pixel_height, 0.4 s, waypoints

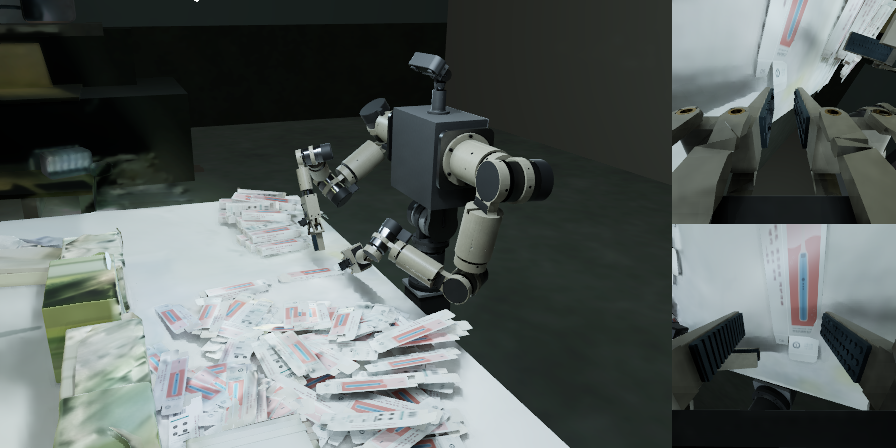R -56 780 1897, 21 92 -34, -24 38 89, 63. L 36 809 1852, -21 46 86, -47 -82 32, 17. Camera 861, 0 34 94, 100 0 0

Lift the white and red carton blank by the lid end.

R320249081500500500502 L344264025500499493501
